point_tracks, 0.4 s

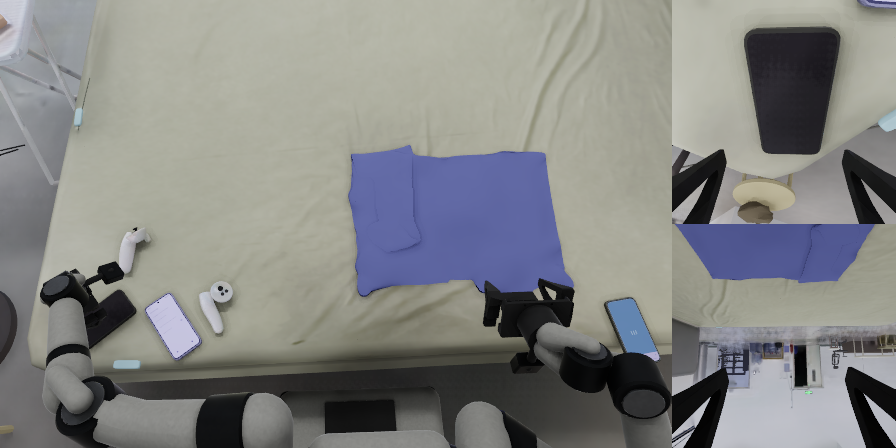R 304 106 809, -2 -46 89, -100 4 0, 89. L -582 199 1109, -13 49 86, 65 70 -29, 89. Camera 1167, -2 -42 -91
0: (543.6, 333.0, 0.703)
1: (546.8, 285.1, 0.809)
2: (482.6, 287.8, 0.809)
10: (68.2, 290.5, 1.005)
11: (98.2, 327.2, 1.093)
12: (74.9, 292.0, 1.125)

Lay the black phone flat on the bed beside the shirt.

0: (543.6, 333.0, 0.703)
1: (546.7, 285.1, 0.809)
2: (482.7, 287.8, 0.809)
10: (70.2, 293.1, 1.023)
11: (99.8, 330.0, 1.108)
12: (76.7, 295.9, 1.142)
